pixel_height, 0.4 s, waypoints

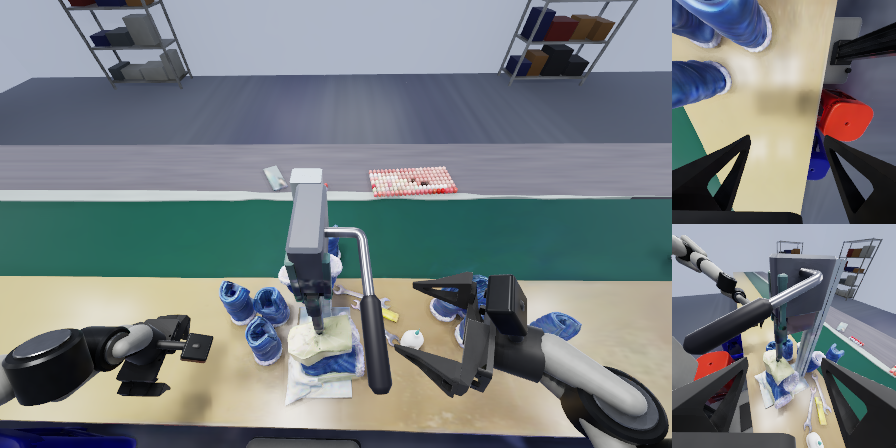R 97 342 132, -88 23 41, 42 -2 91, 89. L -337 575 133, 2 100 -1, -2 -1 -100, 89. Camera 739, -1 76 65, 100 2 0

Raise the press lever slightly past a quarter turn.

R389316390501494507500
